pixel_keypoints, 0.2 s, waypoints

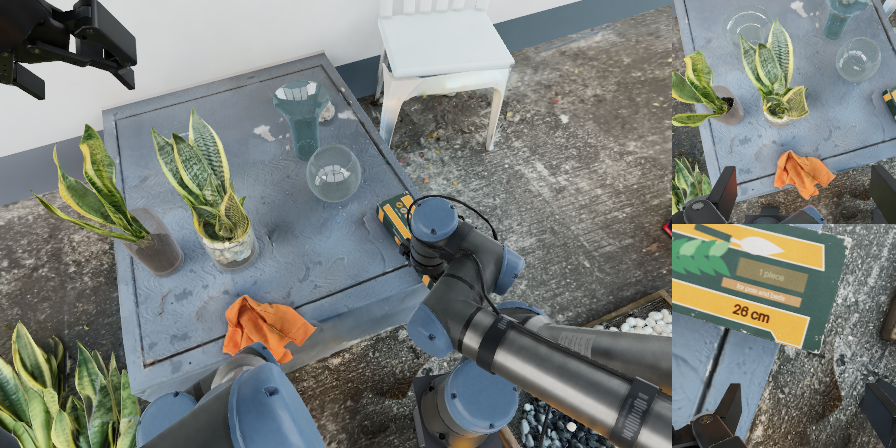R 214 124 916, 16 43 89, 67 61 -42, 81. L -260 -144 403, -1 14 99, 99 -12 3, 87. Camera 1251, -3 -56 -83

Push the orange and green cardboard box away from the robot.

R588556511571561511605607505 L154176500307287500201304500
